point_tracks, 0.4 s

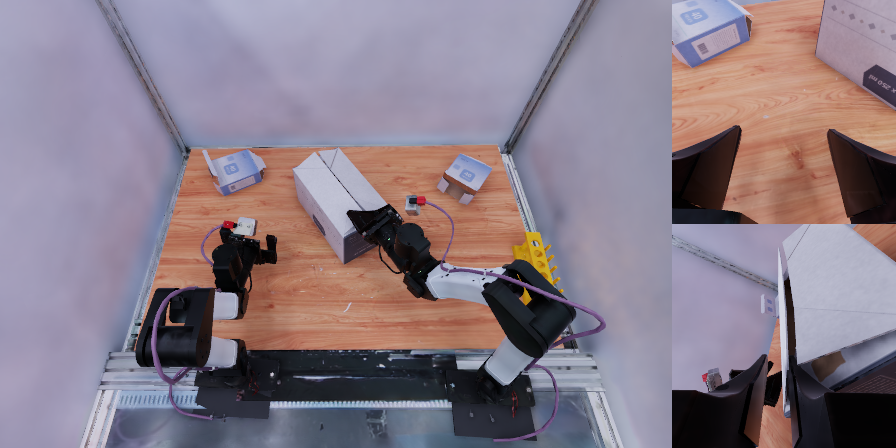R 49 -25 916, -48 -72 50, 44 29 85, 20. L -217 35 1009, 17 -71 68, 98 16 -8, 87. Camera 953, -2 -53 -85
0: (380.9, 249.9, 0.856)
1: (352.0, 211.7, 0.899)
2: (358.3, 216.7, 0.933)
10: (243.8, 271.0, 0.928)
11: (277.1, 239.7, 1.005)
12: (240.0, 233.6, 1.014)

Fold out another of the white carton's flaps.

0: (381.3, 251.0, 0.862)
1: (354.6, 212.8, 0.907)
2: (358.0, 214.6, 0.925)
10: (243.8, 270.9, 0.928)
11: (277.1, 239.6, 1.005)
12: (240.0, 233.5, 1.014)
